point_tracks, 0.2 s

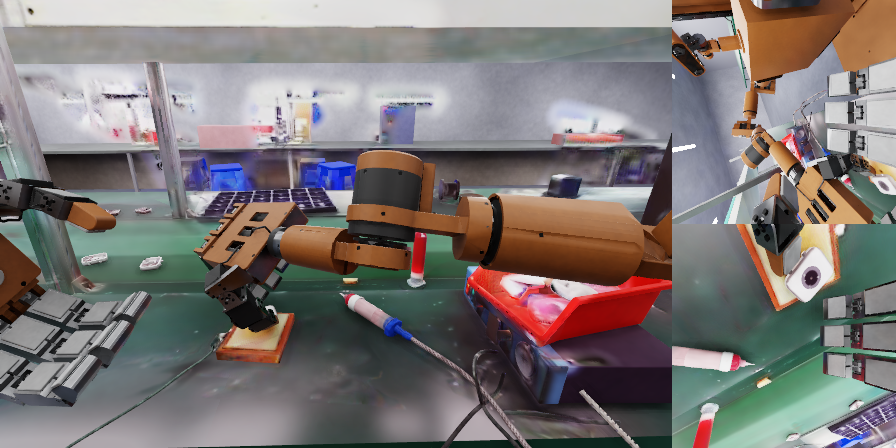R -114 141 546, 46 79 40, -2 46 -89, 61, tips -133 -49 135, -163 -119 133, -138 -146 130, -115 -172 117. L -237 34 318, 94 -26 -22, 22 95 -19, 68, tips -131 54 134, -162 133 129, -136 159 128, -111 184 116. Base. Camera 364, 0 -94 -35
0: (227.5, 253.5, 0.498)
1: (273.9, 291.2, 0.582)
2: (264.3, 324.0, 0.510)
3: (-0.133, -0.049, 0.135)
4: (-0.163, -0.119, 0.133)
5: (-0.138, -0.146, 0.130)
6: (-0.115, -0.172, 0.117)
10: (10.9, 285.4, 0.344)
11: (101.2, 303.0, 0.310)
12: (94.1, 216.2, 0.327)
13: (-0.131, 0.054, 0.134)
14: (-0.162, 0.133, 0.129)
15: (-0.136, 0.159, 0.128)
16: (-0.111, 0.184, 0.116)
base: (0.000, 0.000, 0.000)

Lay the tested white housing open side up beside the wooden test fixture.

0: (226.2, 252.6, 0.498)
1: (272.8, 290.5, 0.582)
2: (263.0, 322.9, 0.511)
4: (-0.164, -0.119, 0.133)
5: (-0.139, -0.146, 0.130)
10: (10.9, 285.4, 0.344)
11: (101.0, 302.8, 0.310)
12: (94.2, 216.5, 0.327)
14: (-0.163, 0.133, 0.129)
15: (-0.137, 0.160, 0.128)
base: (0.000, 0.000, 0.001)
